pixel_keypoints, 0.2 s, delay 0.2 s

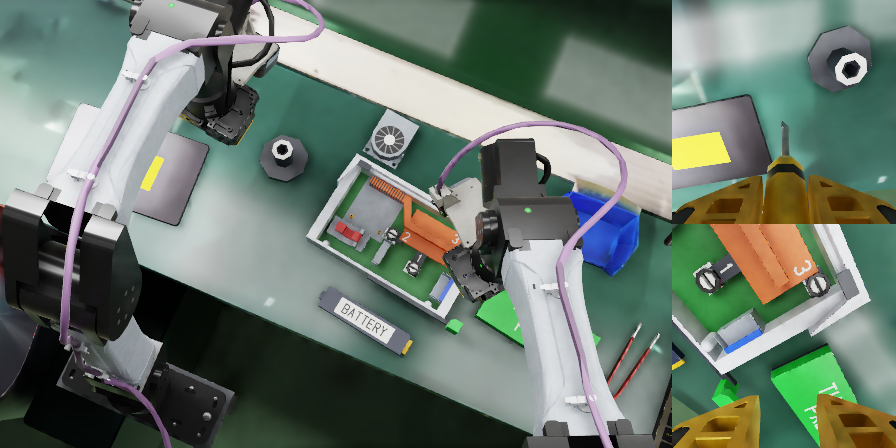R 174 55 979, -2 21 98, 88 -46 12, 24. L -137 -121 975, 1 24 97, 85 51 -13, 19. Camera 1064, 0 -24 -97

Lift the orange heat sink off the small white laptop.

R620470521592520518609482520 L370288500394357501377341499
